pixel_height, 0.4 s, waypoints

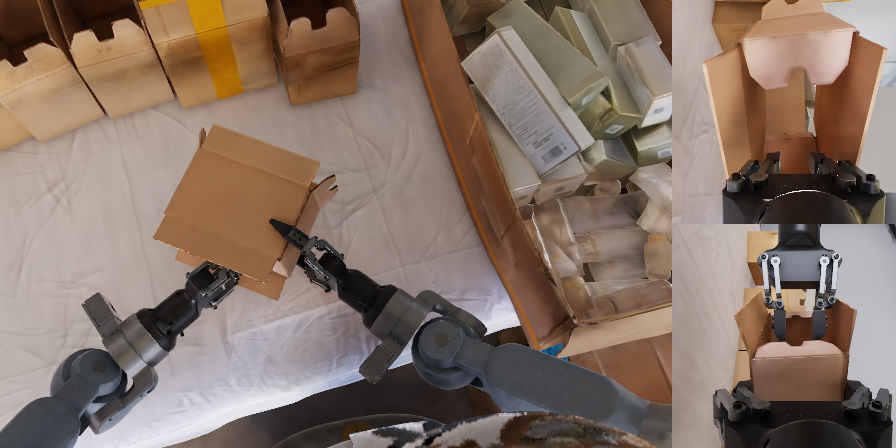R -86 902 307, -81 0 59, 0 -100 0, 85. L -108 899 289, 74 1 67, 1 -100 0, 31. Camera 1071, 0 94 33, 100 0 0

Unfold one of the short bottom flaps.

R276233168500500500485 L259261171501500498499
